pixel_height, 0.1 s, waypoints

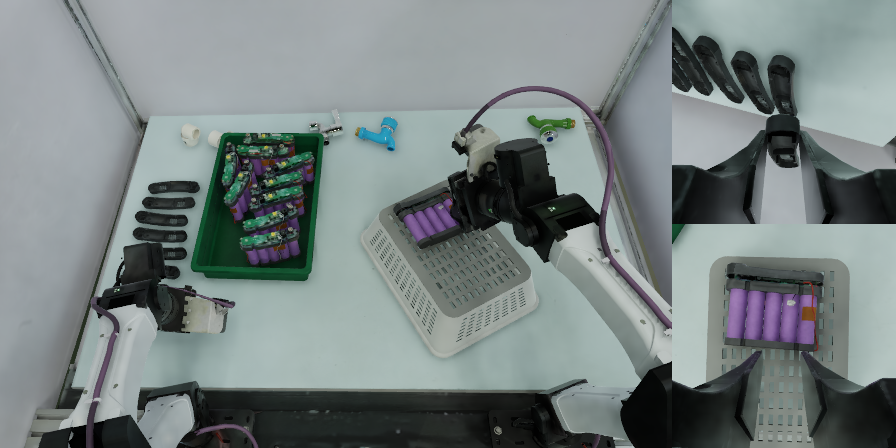R 180 747 507, -37 63 68, 87 0 49, 30. L -393 873 384, -18 92 34, -10 32 -94, 25. Camera 963, -5 84 54, 100 6 0

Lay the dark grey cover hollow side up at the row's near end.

R461203220500500501499 L153322045481502505475
